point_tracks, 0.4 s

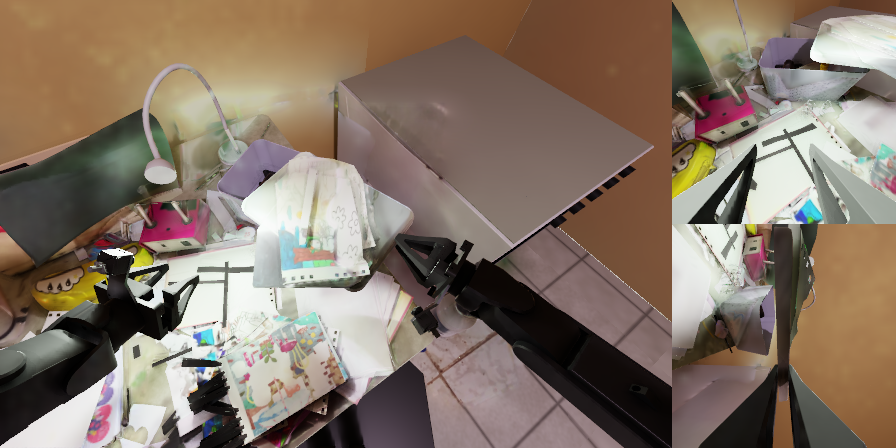R 108 30 446, -79 -51 34, -3 -53 -85, 11. L -264 86 454, 28 -42 86, 94 29 -16, 58. Base. Camera 565, 1 -50 -86
0: (471.9, 285.2, 0.405)
1: (400.1, 246.7, 0.459)
2: (403.5, 237.7, 0.433)
10: (105.5, 330.2, 0.351)
11: (198.1, 283.3, 0.448)
12: (158.2, 268.3, 0.460)
base: (0.000, 0.000, 0.000)

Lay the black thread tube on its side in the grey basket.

0: (440.0, 224.9, 0.457)
1: (374.6, 200.6, 0.498)
2: (375.8, 194.1, 0.480)
10: (104.5, 330.4, 0.350)
11: (197.7, 283.6, 0.448)
12: (157.0, 268.2, 0.460)
